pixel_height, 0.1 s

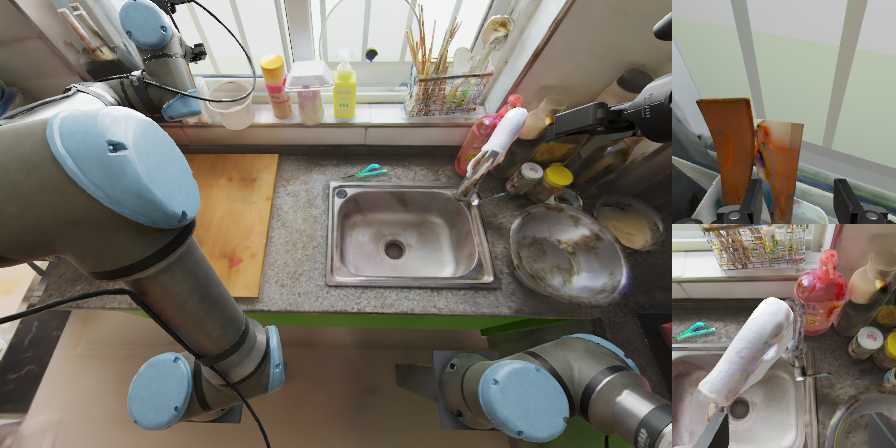R 374 332 318, 0 85 52, 100 1 -2, 88. L -424 480 739, -28 66 70, 94 3 34, 50. Camera 941, -1 90 44, 100 2 0

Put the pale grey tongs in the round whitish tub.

L183060472500500500499
